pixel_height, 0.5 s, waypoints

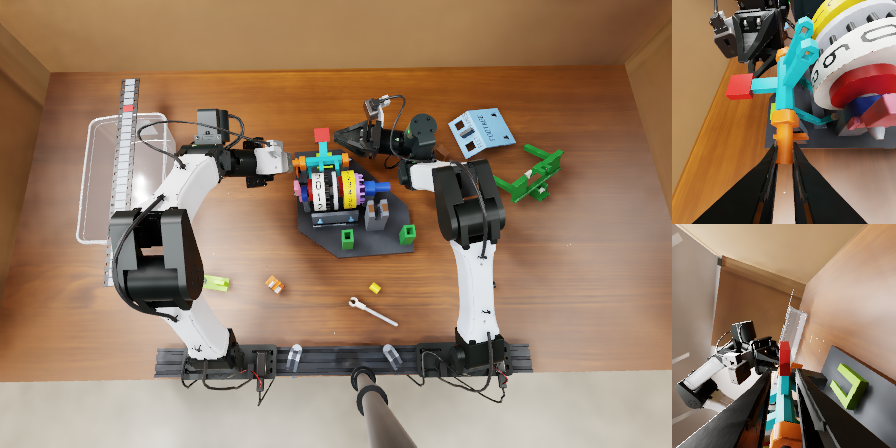R 5 778 460, -100 -4 9, -2 97 24, 27. L -119 791 397, 73 62 29, 8 35 -93, 16. Camera 894, -1 95 30, 100 1 0

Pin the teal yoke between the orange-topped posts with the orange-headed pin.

R340137116500500500501 L285164102466499497484
